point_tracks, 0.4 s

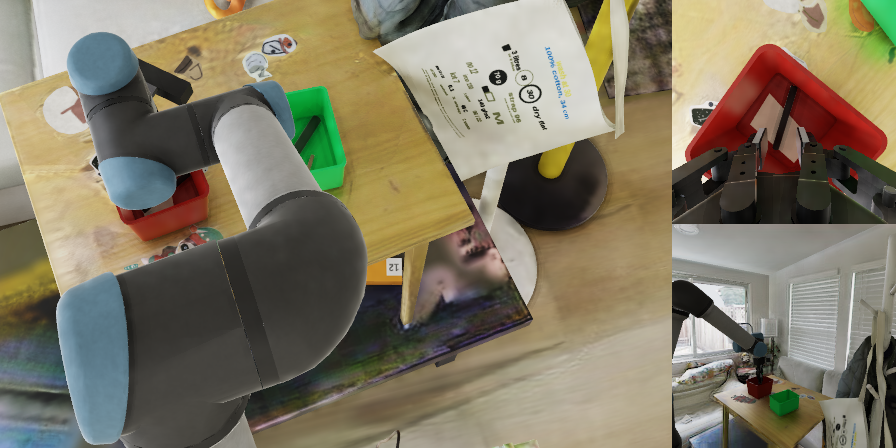R -259 -80 1270, 1 35 94, 89 43 -17, 28. Camera 1744, 0 -42 -91
0: (134.4, 129.5, 1.157)
1: (139.2, 160.3, 1.274)
2: (167.8, 174.4, 1.266)

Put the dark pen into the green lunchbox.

0: (141.3, 141.8, 1.190)
1: (145.2, 171.0, 1.307)
2: (173.3, 185.0, 1.298)
